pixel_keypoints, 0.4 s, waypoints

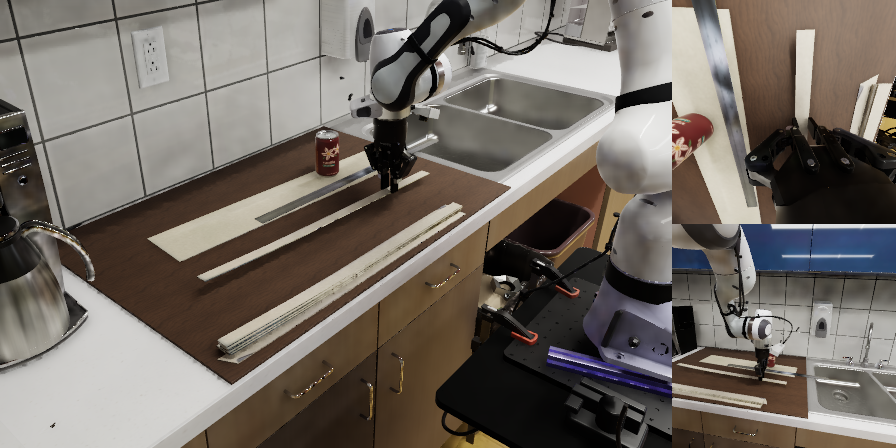R 121 -87 1467, 3 88 47, 71 31 -63, 24. Camera 881, 0 -87 -50

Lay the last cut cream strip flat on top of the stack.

R578388424571465424578470434
